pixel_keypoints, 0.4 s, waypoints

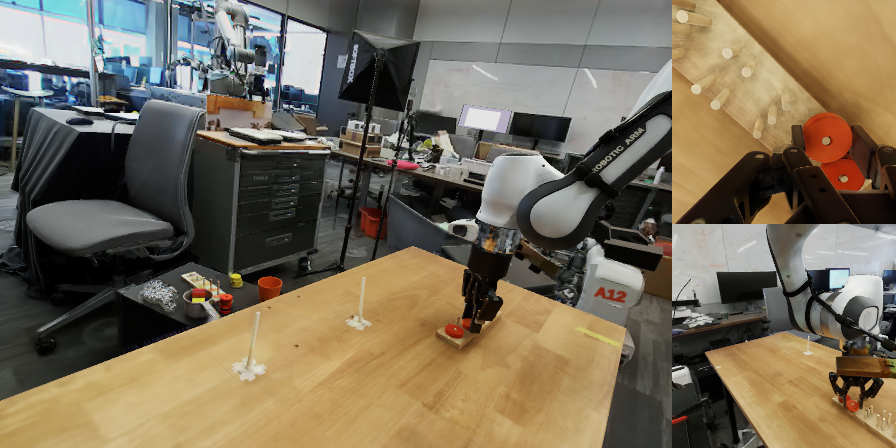R 279 201 768, -13 94 30, 1 31 -95, 36. Camera 419, 14 -94 -31

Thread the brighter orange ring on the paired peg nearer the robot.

R646571510626635518638664502
